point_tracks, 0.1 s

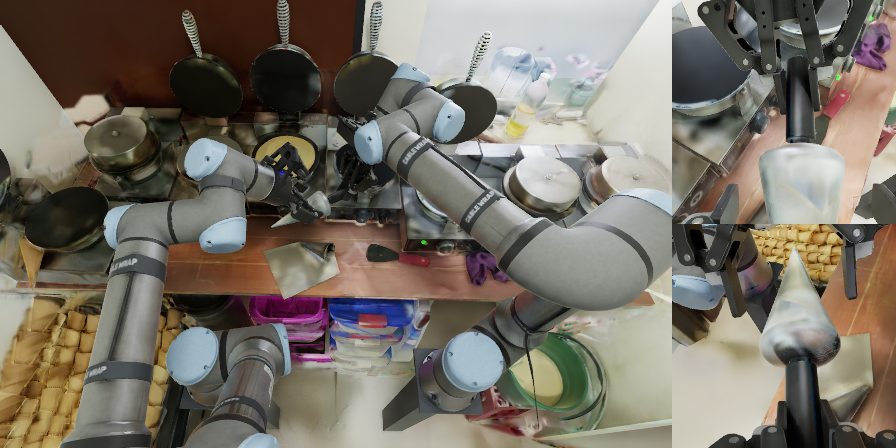R 20 -78 895, -47 78 42, -43 -62 66, 25. L -55 -52 864, 57 20 80, 45 74 -50, 88. Camera 1018, 2 -57 -82
0: (368.3, 151.8, 0.845)
1: (348.0, 198.1, 0.880)
2: (340.1, 188.0, 0.910)
10: (278.7, 188.8, 0.768)
11: (322.6, 218.8, 0.837)
12: (304.1, 187.1, 0.891)

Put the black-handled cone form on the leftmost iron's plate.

0: (368.3, 151.8, 0.845)
1: (346.9, 196.7, 0.884)
2: (341.1, 189.4, 0.906)
10: (282.6, 190.0, 0.777)
11: (325.5, 219.9, 0.846)
12: (307.1, 188.5, 0.900)
